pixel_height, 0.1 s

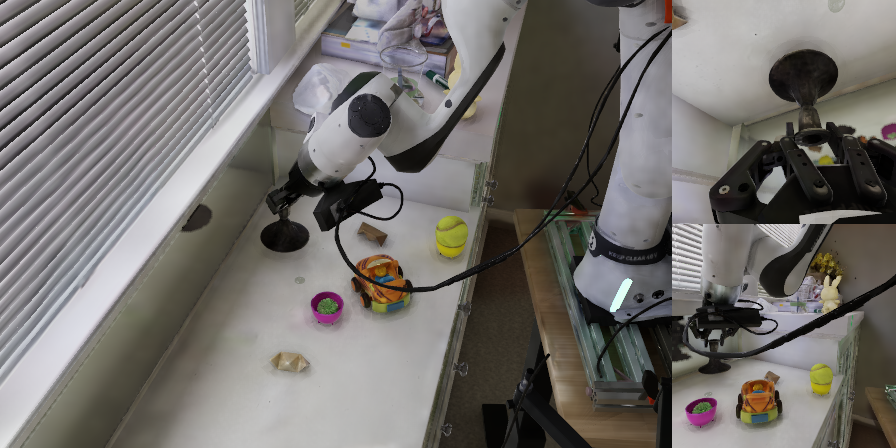R -98 831 1053, -43 80 41, -71 -2 -71, 41. Camera 959, 0 64 77, 100 0 0

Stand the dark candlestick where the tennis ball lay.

R270210117501497497460
